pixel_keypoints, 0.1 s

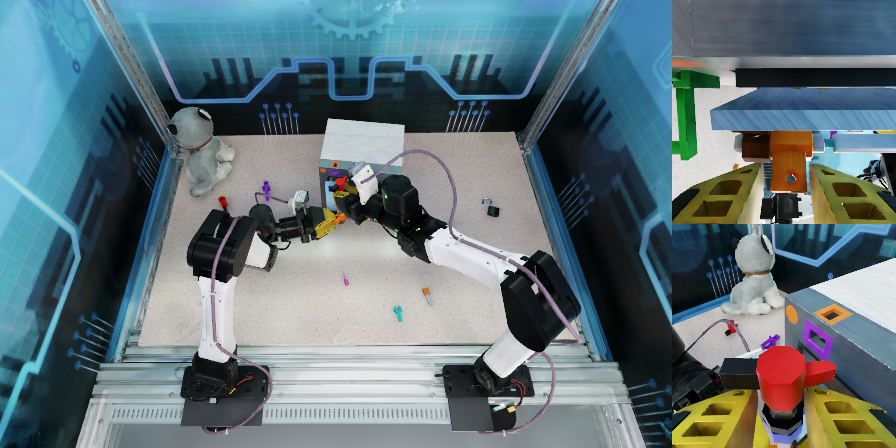R 14 -78 920, -71 -41 58, 67 -64 37, 24. L -11 -9 1018, 98 -18 8, -3 -51 -86, 25. Camera 984, -1 -51 -86

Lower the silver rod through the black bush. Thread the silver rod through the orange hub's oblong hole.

R545479501499459499513440502 L451508500496489503496501497
